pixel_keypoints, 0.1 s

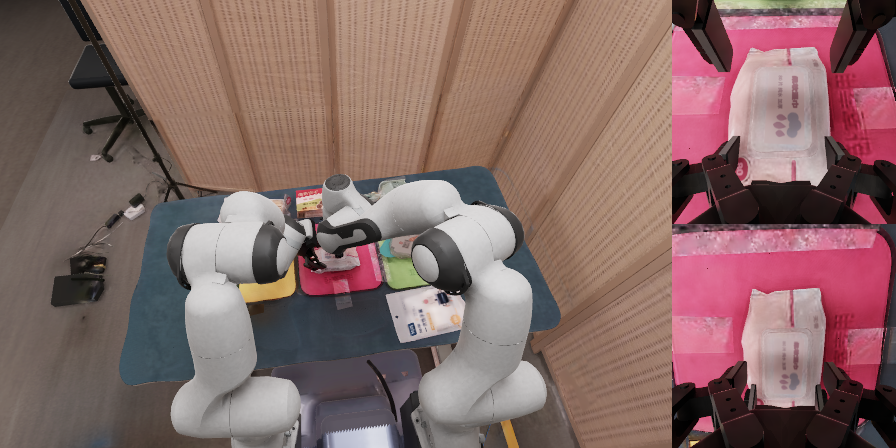R 4 74 1274, 0 57 82, 11 82 -57, 68. L -50 114 1319, 58 40 71, 12 82 -56, 72. Camera 1182, -1 -57 -82

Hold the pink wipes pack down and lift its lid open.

R501509514500519515503556511 L464531502486558510485540493
